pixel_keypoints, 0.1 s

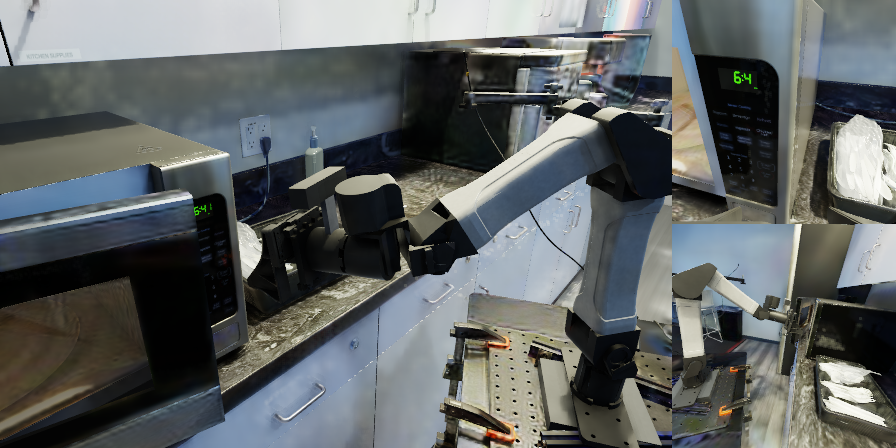R -93 67 639, -85 -6 53, 51 -38 77, 74. Camera 503, -1 -91 -41

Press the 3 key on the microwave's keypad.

R510583502420588506458547500
